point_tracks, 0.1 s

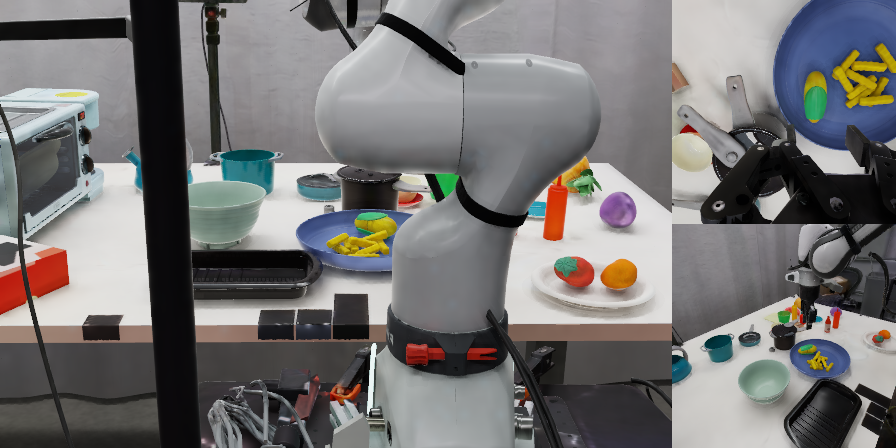R 71 -122 1421, 3 94 33, -65 27 -71, 53. Camera 480, 0 -95 -31
0: (376.1, 82.3, 1.382)
1: (390.2, 148.1, 1.447)
2: (363.9, 157.1, 1.395)

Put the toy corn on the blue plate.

0: (376.2, 81.0, 1.376)
1: (388.3, 148.4, 1.439)
2: (361.3, 155.7, 1.385)
